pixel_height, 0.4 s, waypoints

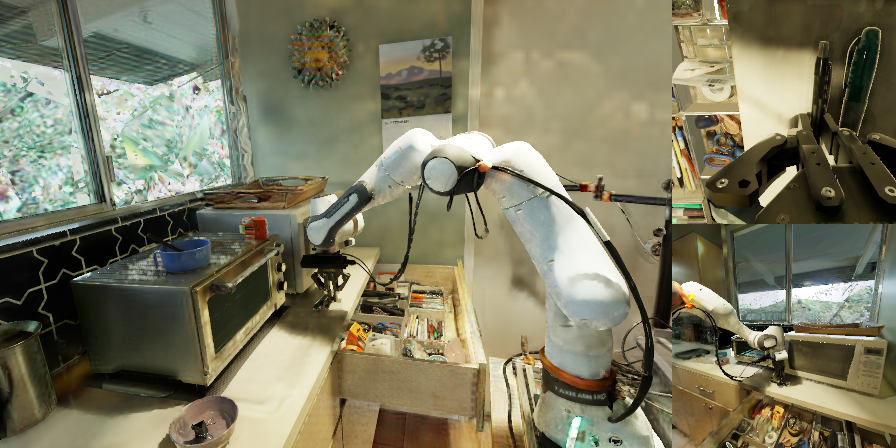R -36 493 1080, 4 100 5, -96 2 29, 16. Camera 508, -1 22 98, 100 5 0

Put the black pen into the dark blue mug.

R333298011502499502484
